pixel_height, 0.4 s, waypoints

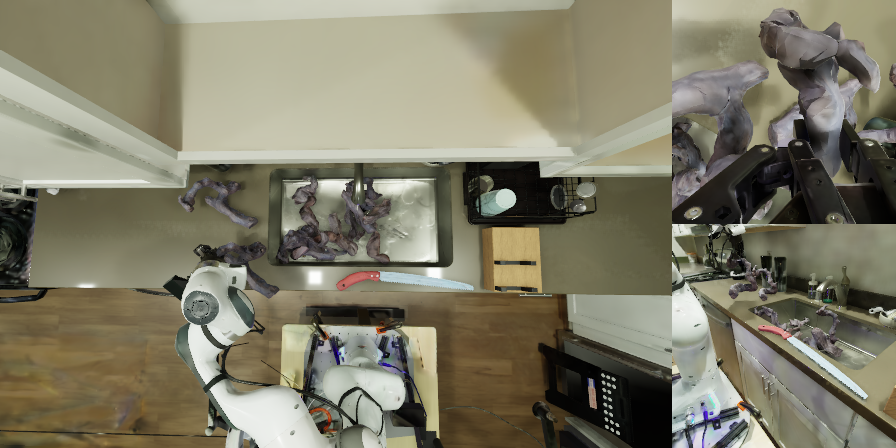R -420 891 -7, -33 89 31, -58 -45 68, 26. Camera 1150, -6 99 10, 100 6 0

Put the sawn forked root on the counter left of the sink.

R191255254500488504474
